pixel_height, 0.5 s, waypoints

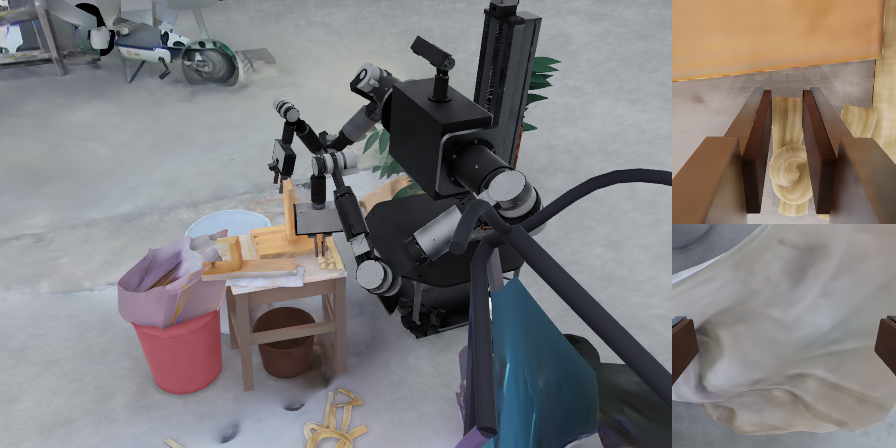R -223 1174 1983, -21 97 -10, -34 3 94, 74. L -48 1064 1410, 0 100 0, 99 0 13, 12. Camera 1529, 0 56 83, 100 0 0

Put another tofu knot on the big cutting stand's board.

L319254465500534500500
